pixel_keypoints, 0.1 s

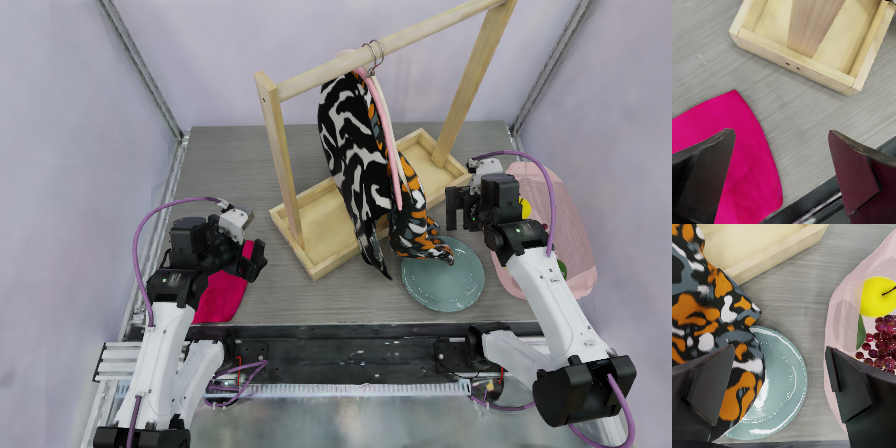R 318 -29 874, 5 -36 93, 99 -11 -9, 86. L -205 62 862, 44 -29 85, 85 44 -29, 86. Camera 947, -2 -50 -87

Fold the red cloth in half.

L376563500426549517387529508
